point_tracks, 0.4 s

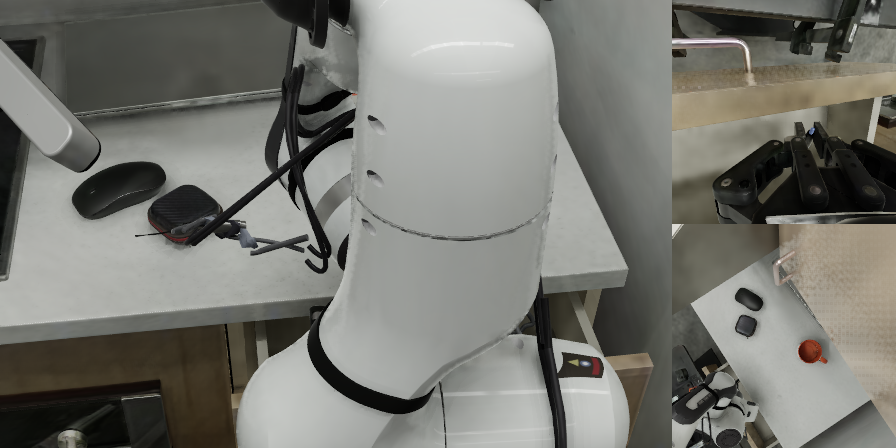R 9 164 1135, -33 70 64, -94 -19 -28, 12. Camera 990, 0 -74 -67
0: (382.4, 301.8, 1.058)
1: (357.6, 373.7, 1.139)
2: (330.2, 369.5, 1.130)

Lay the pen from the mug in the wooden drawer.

0: (381.6, 319.6, 1.078)
1: (352.6, 387.1, 1.159)
2: (336.0, 385.0, 1.153)
